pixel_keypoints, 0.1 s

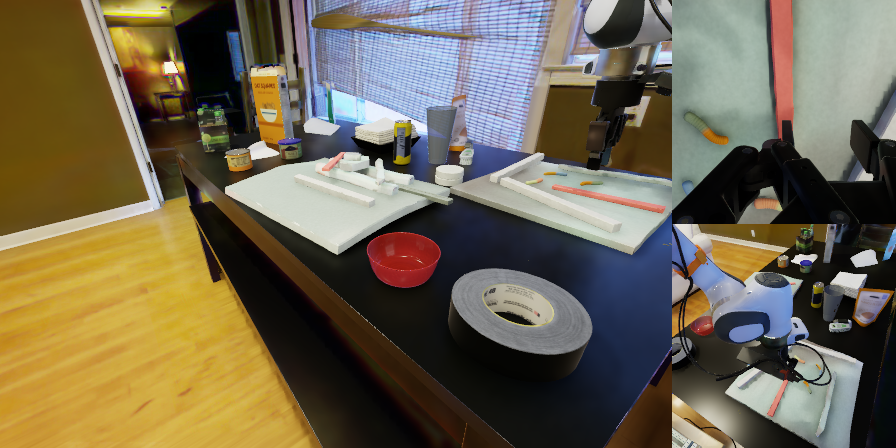R 564 -133 696, 7 91 42, -79 31 -53, 46. Camera 337, -6 -89 -46

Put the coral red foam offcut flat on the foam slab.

R787321496773404503763414502
